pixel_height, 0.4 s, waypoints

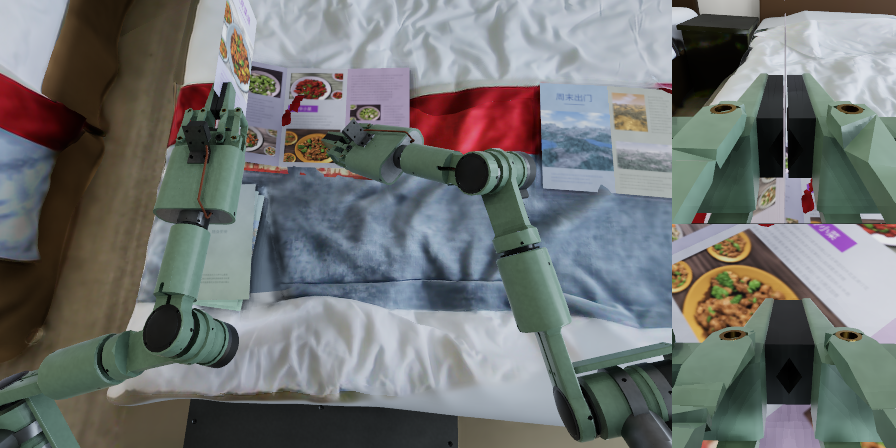R -47 716 373, -60 64 49, 64 1 77, 0. L -189 512 343, 6 17 98, 100 -5 -5, 2. Camera 734, -5 96 28, 100 6 0

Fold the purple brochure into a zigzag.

R332142016499499499500 L241100210500500501498
